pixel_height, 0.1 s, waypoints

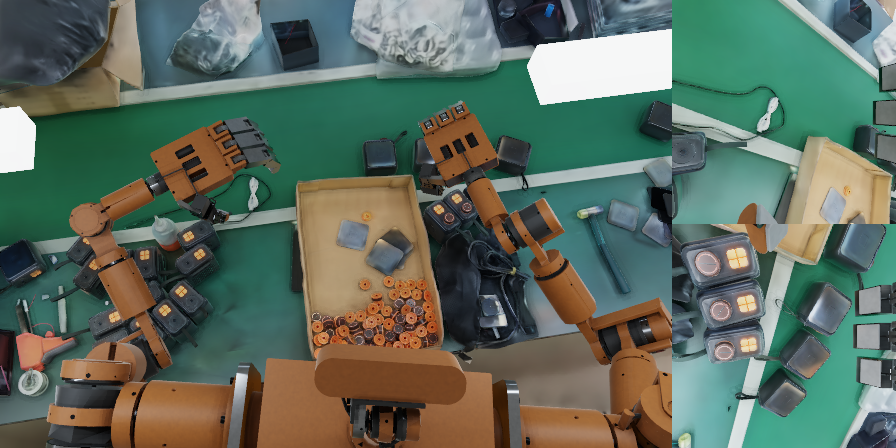R 261 1174 631, 23 96 -18, -58 -2 -82, 89, tips -129 -41 141, -192 -139 126, -171 -171 124, -145 -197 111. L -227 1135 554, -10 99 -2, 20 4 98, 114, tips -131 41 141, -208 171 111, -181 199 109, -155 226 96. Camera 1355, 1 92 39, 100 -1 0

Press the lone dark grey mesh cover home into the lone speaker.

R432180187502490500499t500500500i501501499m500500500r500500500 L229194221500500500499t499500500i500500500m501499499r500500499
